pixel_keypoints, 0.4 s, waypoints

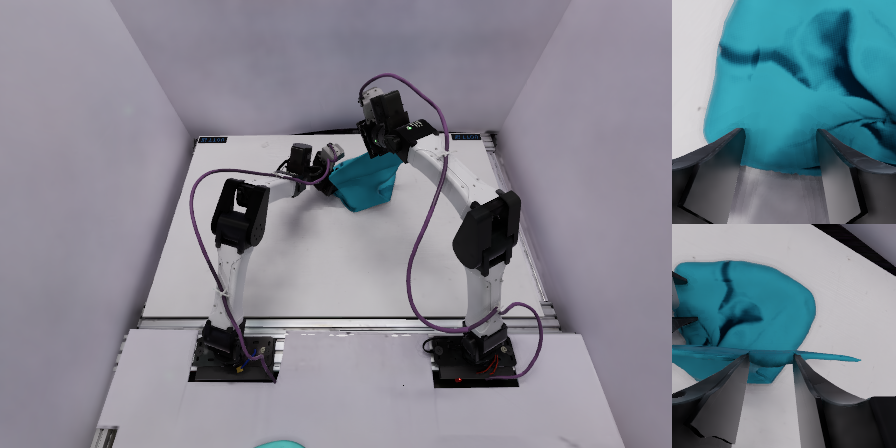R 116 -227 874, -16 -34 93, 89 -45 -1, 37. L -10 -152 1063, 68 -20 71, 62 68 -39, 61. Camera 859, -2 -51 -86

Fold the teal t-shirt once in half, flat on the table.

R552389536535387531540382532 L471449513501455517489437515
